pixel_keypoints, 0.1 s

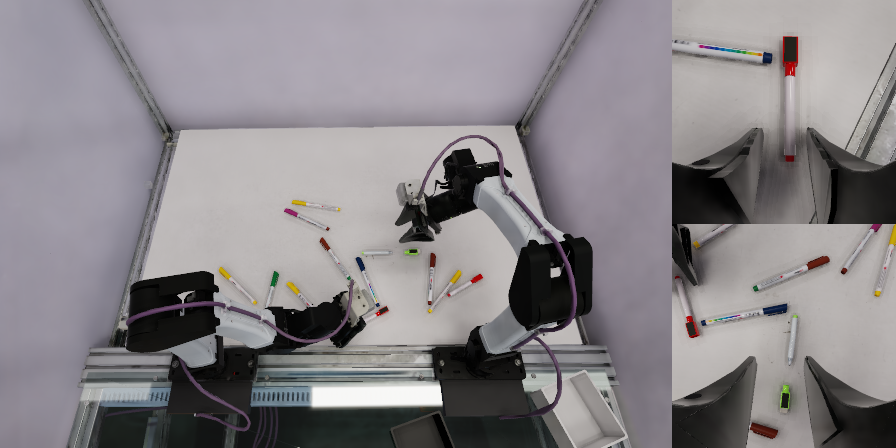R 151 15 904, -83 35 43, -14 -89 44, 40. L 48 233 945, 75 -7 66, 47 76 -45, 37. Camera 960, -2 -50 -87

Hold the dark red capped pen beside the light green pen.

R614482500567529498562491502 L485662504530661505516627507
